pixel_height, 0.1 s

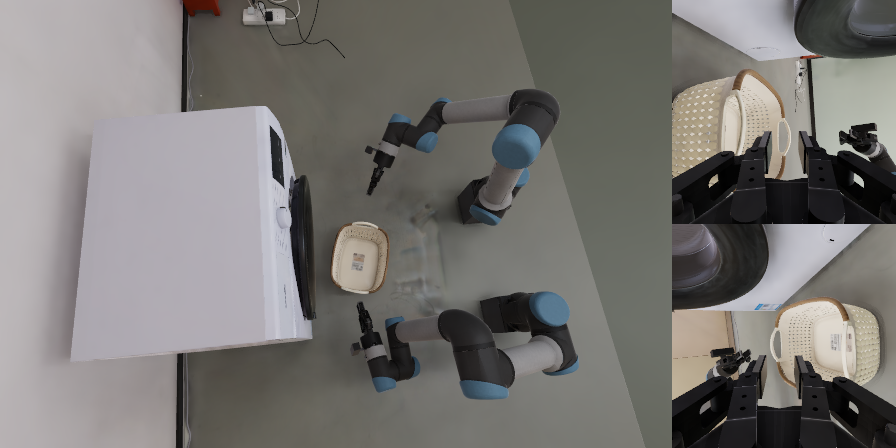R 135 1368 551, -37 50 -78, 14 86 49, 26. L 95 1469 110, -26 22 94, 5 -97 24, 25. Camera 1712, 0 96 29, 100 0 0

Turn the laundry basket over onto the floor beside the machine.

R370203235466483505501 L361308204500500499499
